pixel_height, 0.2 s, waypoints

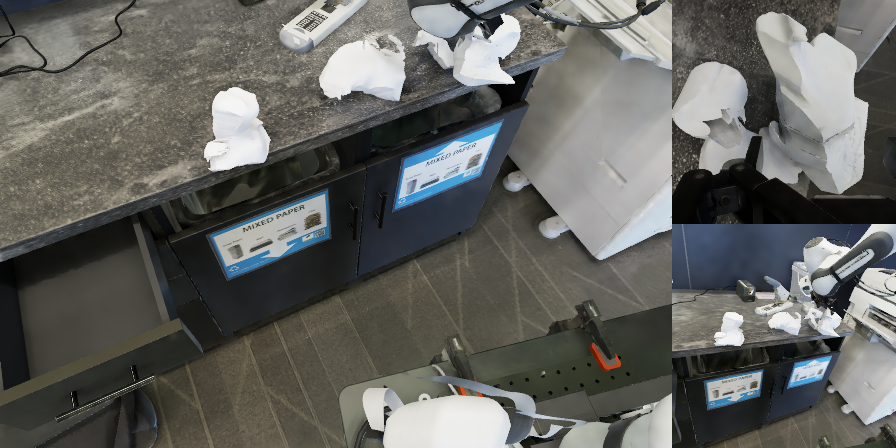R 244 549 758, 47 82 33, 61 -3 -79, 88. Camera 685, 0 85 52, 100 0 0

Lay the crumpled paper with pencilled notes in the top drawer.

R477032110501495500499
